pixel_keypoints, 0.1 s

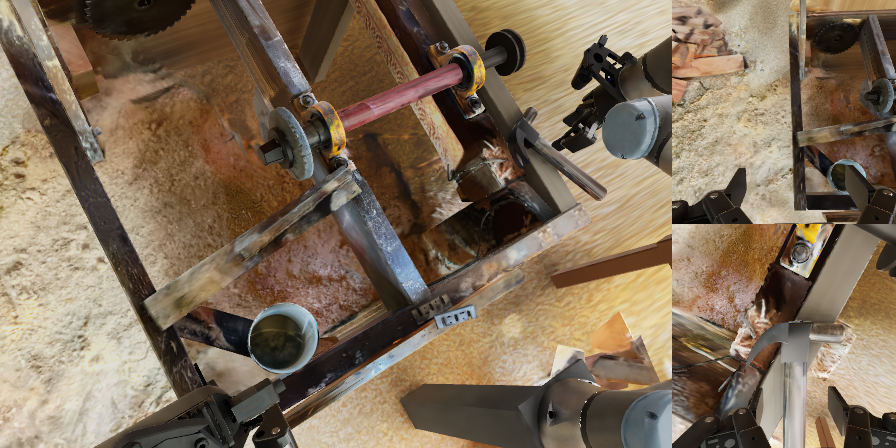R 424 -169 1006, -30 28 91, 50 -77 40, 62. L -131 145 394, -47 -18 86, 83 -42 36, 88. Camera 866, 25 -26 -93

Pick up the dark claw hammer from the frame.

R774319502718389502733343502
